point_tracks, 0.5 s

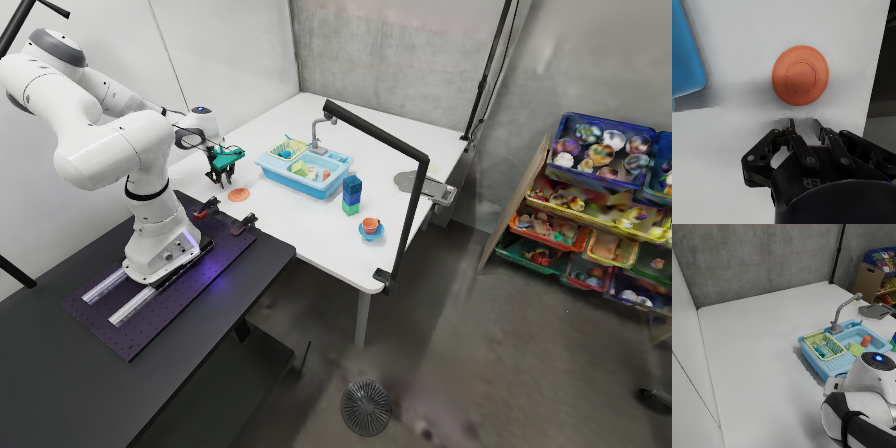R -498 -180 1331, -1 70 71, -62 55 -55, 38. Camera 848, -1 -70 -71
0: (218.2, 161.4, 1.246)
1: (230.7, 181.0, 1.347)
2: (220.1, 187.2, 1.315)

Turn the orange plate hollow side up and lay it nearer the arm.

0: (219.6, 162.2, 1.253)
1: (232.5, 181.7, 1.354)
2: (222.0, 187.9, 1.323)
